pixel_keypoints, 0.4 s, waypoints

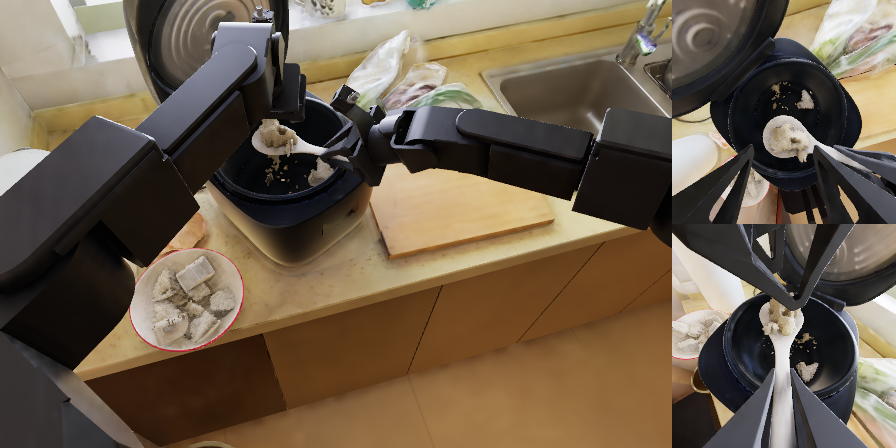R -10 -108 739, -78 3 63, 33 -83 45, 16. L -99 -161 711, 0 20 98, 100 3 -1, 67. Camera 773, 0 -56 -83

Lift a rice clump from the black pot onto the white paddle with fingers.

R560379500491402505495386495 L415279466463334473399332474
